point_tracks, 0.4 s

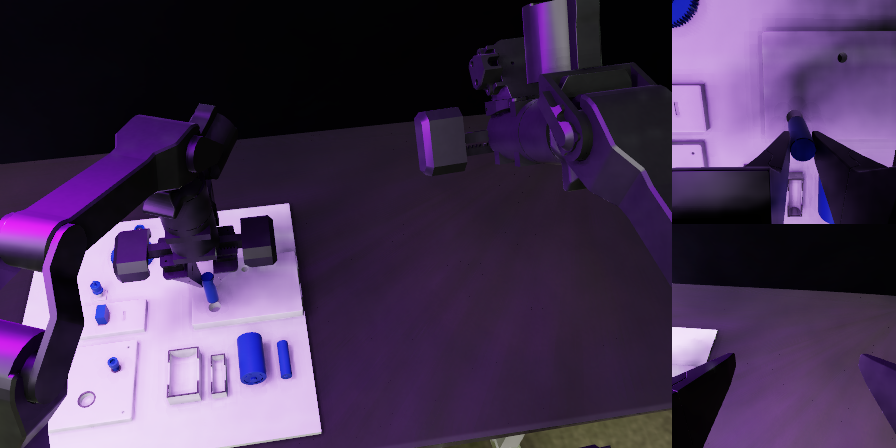R 160 -101 659, -18 -14 97, 97 -16 15, 85. L -167 72 770, -2 60 80, 99 -11 10, 12. Camera 706, 0 -67 -75
0: (535.1, 132.1, 0.542)
1: (435.3, 139.5, 0.651)
2: (524.8, 126.1, 0.667)
10: (189.6, 224.2, 0.674)
11: (219.0, 278.1, 0.772)
12: (193.7, 281.2, 0.769)

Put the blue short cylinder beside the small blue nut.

0: (535.0, 132.2, 0.542)
1: (435.3, 139.6, 0.651)
2: (524.9, 126.2, 0.667)
10: (148.3, 245.6, 0.647)
11: (180.8, 299.0, 0.745)
12: (161.3, 301.4, 0.742)
